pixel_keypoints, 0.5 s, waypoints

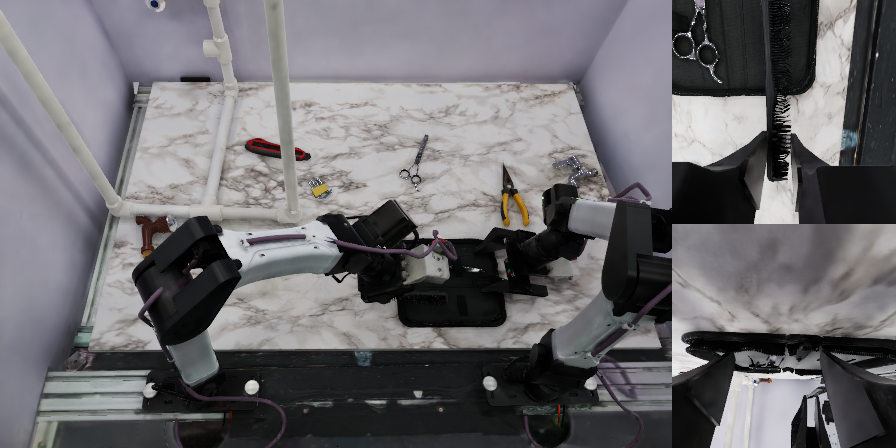R 308 97 1021, -40 45 80, 4 88 -47, 84. L 95 128 933, 52 43 74, 2 86 -52, 22. Camera 942, 1 -50 -86

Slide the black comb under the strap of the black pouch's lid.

R690538505646542506655611504 L526572511555618514554595509
